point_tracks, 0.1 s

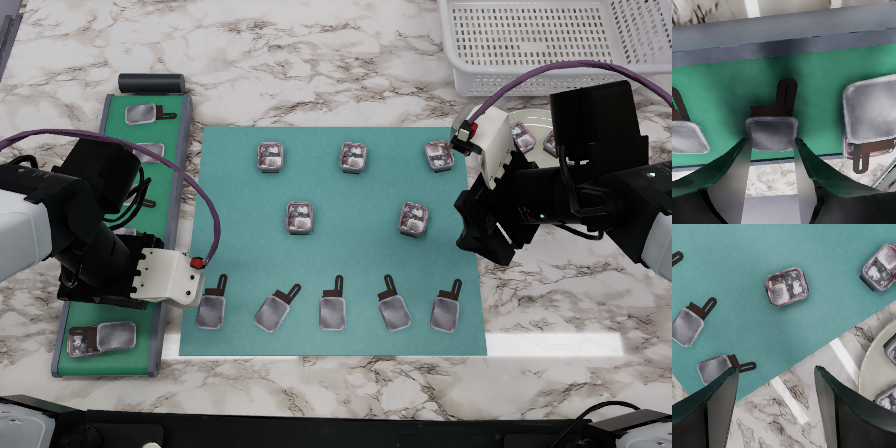R 168 -6 650, -57 0 82, 54 -75 37, 60. L -297 78 686, -1 42 91, -10 90 -42, 34. Camera 704, 1 -40 -92
0: (565.1, 218.7, 0.552)
1: (459.1, 244.5, 0.635)
2: (488.4, 195.0, 0.665)
10: (63.0, 248.7, 0.577)
11: (99.4, 304.6, 0.675)
12: (111.2, 264.7, 0.697)

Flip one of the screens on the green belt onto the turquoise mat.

0: (568.0, 218.1, 0.562)
1: (456.9, 244.3, 0.632)
2: (479.8, 192.5, 0.666)
10: (27.4, 233.2, 0.543)
11: (93.5, 287.5, 0.642)
12: (102.4, 253.7, 0.659)
